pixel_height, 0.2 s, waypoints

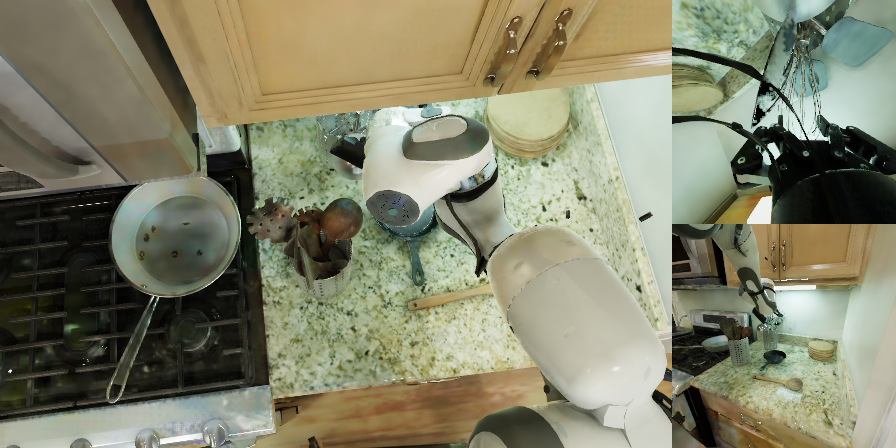R 99 799 538, 9 43 90, -85 -44 29, 63. Camera 1104, -1 95 31, 100 1 0

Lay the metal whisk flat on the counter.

R419068313499510523460
